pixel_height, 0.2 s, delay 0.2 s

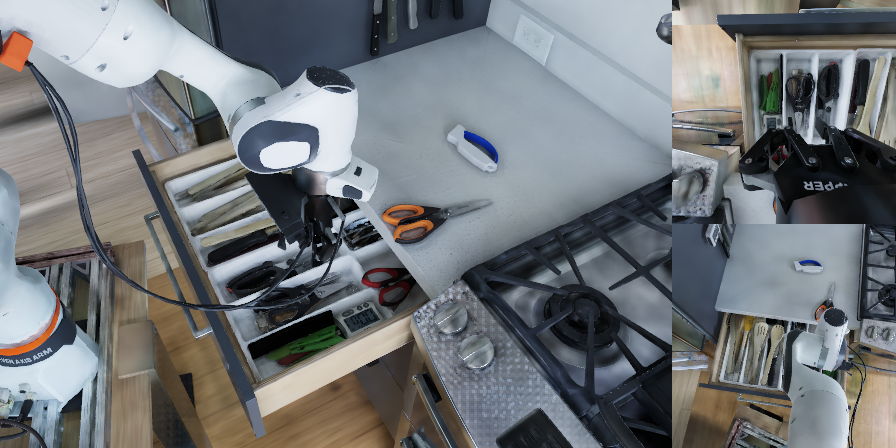R -46 774 609, -11 99 -8, -49 2 87, 44. Camera 798, 0 75 66, 100 0 0

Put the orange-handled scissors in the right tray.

R347227058502506498499
